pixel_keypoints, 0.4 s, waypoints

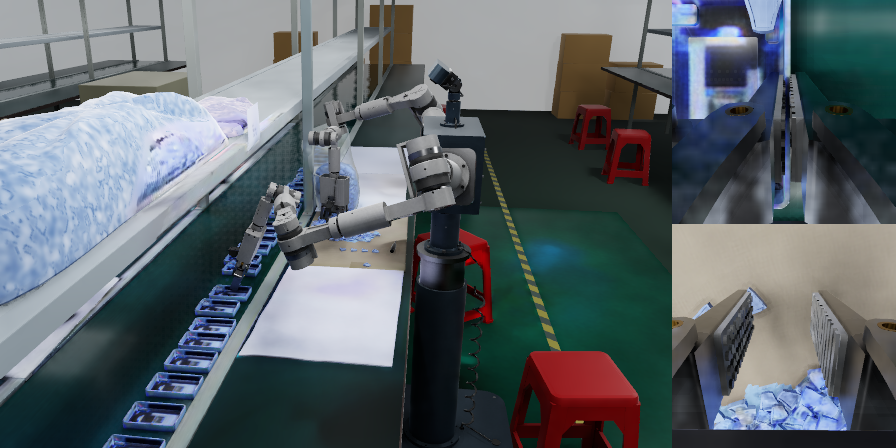R -4 26 2152, 0 94 35, -90 -15 41, 30. L -302 183 1875, -37 86 36, 14 -34 93, 2. Camera 831, 0 -94 -34

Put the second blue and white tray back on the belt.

R499462500506513499491509501 L413538499402584505398593494
